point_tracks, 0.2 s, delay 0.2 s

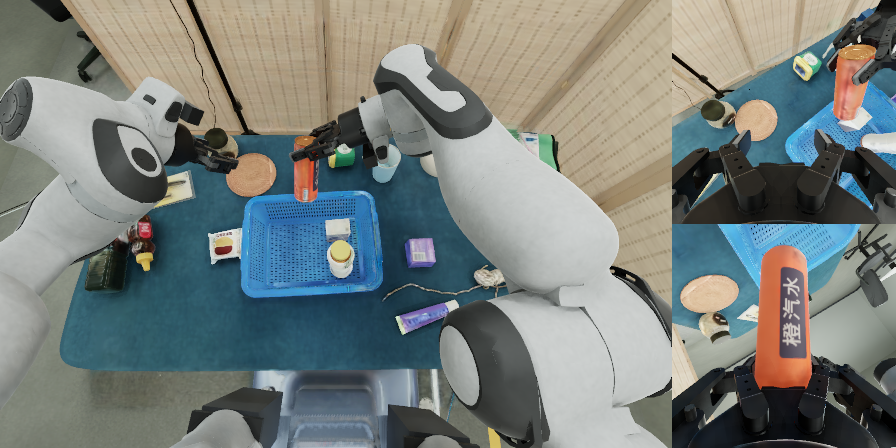R -82 -165 691, -92 27 30, -7 61 -79, 52. L -243 -143 640, 30 -7 95, 82 52 -22, 74. Camera 858, -1 -36 -93
0: (349.4, 130.3, 0.655)
1: (301.9, 143.3, 0.719)
2: (296.5, 157.0, 0.663)
10: (171.4, 144.0, 0.525)
11: (235.4, 165.4, 0.629)
12: (201.4, 143.6, 0.650)

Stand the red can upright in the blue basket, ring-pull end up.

0: (340.9, 142.3, 0.646)
1: (292.9, 156.6, 0.707)
2: (293.3, 178.2, 0.662)
10: (172.1, 144.3, 0.526)
11: (235.9, 165.6, 0.630)
12: (201.9, 143.9, 0.650)
